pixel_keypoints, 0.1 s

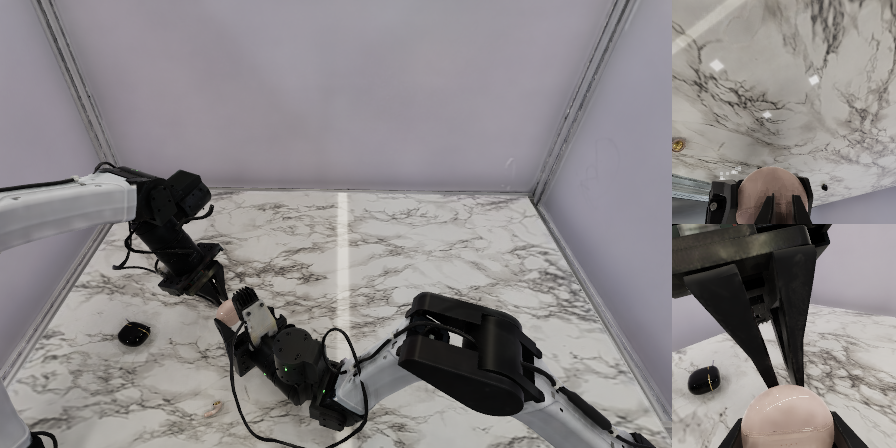R -182 162 700, -73 -46 51, 68 -44 58, 49. L -205 132 702, 42 75 52, 47 -67 58, 12. Camera 673, 2 -75 -66

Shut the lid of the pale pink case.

R445698491387652503414623494 L335515466384584467373601471
